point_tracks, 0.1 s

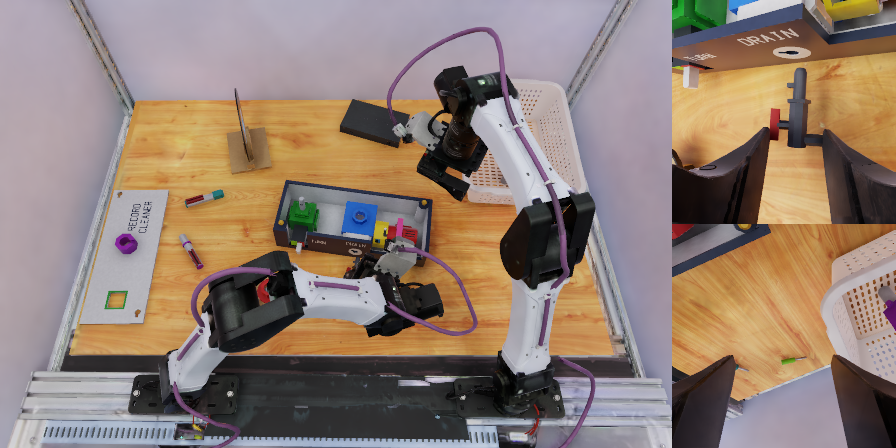R 253 -87 957, 0 39 92, 50 -80 34, 73. L 46 113 1010, -16 -45 88, 88 34 34, 40. Camera 974, 0 -50 -87
0: (479.7, 147.5, 0.846)
1: (453.6, 198.3, 0.941)
2: (472.5, 162.4, 0.973)
10: (370.8, 312.9, 0.905)
11: (370.1, 281.9, 1.020)
12: (345.3, 273.3, 1.000)

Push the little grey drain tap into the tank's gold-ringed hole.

0: (479.7, 147.6, 0.846)
1: (453.6, 198.4, 0.941)
2: (472.6, 162.4, 0.973)
10: (369.0, 312.0, 0.908)
11: (359.0, 277.5, 1.015)
12: (350.9, 274.7, 1.007)
